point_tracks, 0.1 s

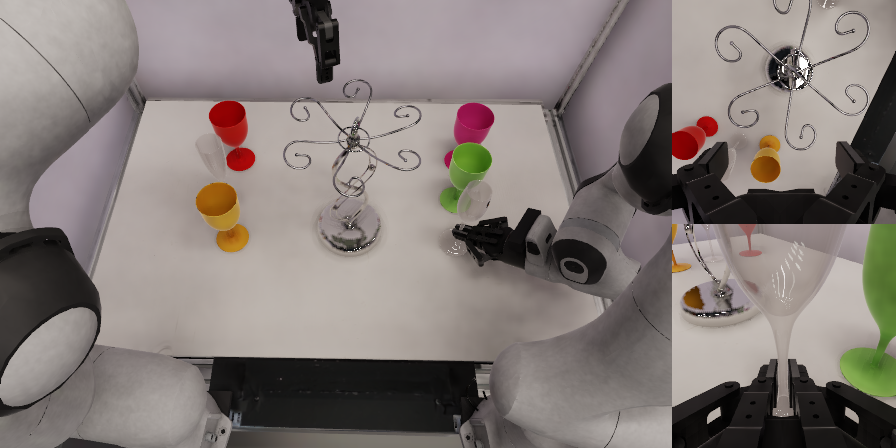R 278 18 1011, -73 -25 63, 59 -70 40, 8. L -30 -237 649, 0 50 87, 33 82 -47, 85. Camera 947, -1 -50 -87
0: (516.1, 248.0, 0.935)
1: (459.5, 236.8, 1.005)
2: (465.7, 227.8, 1.016)
10: (310.1, -26.8, 0.545)
11: (326.4, 80.7, 0.624)
12: (303.7, 32.6, 0.673)

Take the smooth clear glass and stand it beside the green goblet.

0: (515.5, 249.1, 0.940)
1: (460.2, 236.5, 1.012)
2: (464.7, 230.0, 1.020)
10: (310.0, -26.9, 0.545)
11: (326.4, 80.7, 0.624)
12: (303.6, 32.5, 0.673)
